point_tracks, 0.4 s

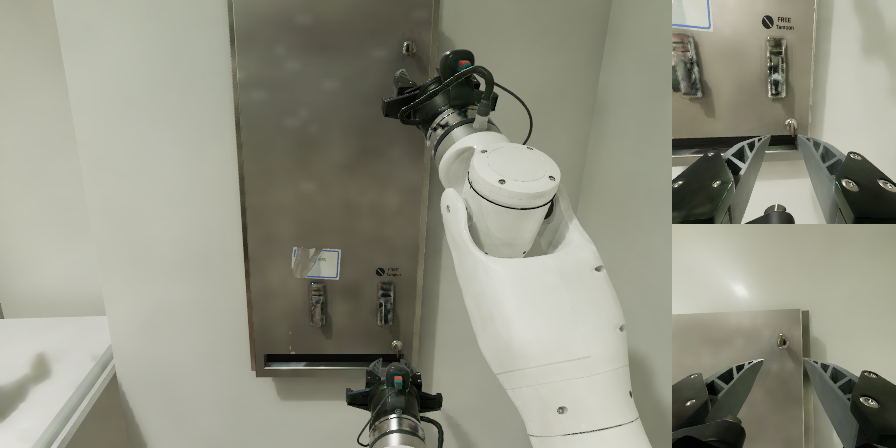R 123 -209 638, -13 -68 73, 99 -8 10, 48. L 97 249 779, 9 -29 95, 100 3 -8, 32. Camera 550, 0 -96 -30
0: (447.5, 120.7, 0.551)
1: (398.5, 79.5, 0.635)
2: (444.8, 77.1, 0.642)
10: (394.0, 414.4, 0.665)
11: (406.4, 367.2, 0.777)
12: (376.4, 365.4, 0.781)

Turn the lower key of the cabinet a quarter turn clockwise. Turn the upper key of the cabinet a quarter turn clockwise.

0: (445.4, 106.1, 0.551)
1: (396.3, 66.4, 0.634)
2: (441.6, 63.8, 0.641)
10: (400.0, 411.2, 0.670)
11: (411.4, 364.8, 0.782)
12: (381.8, 363.1, 0.786)
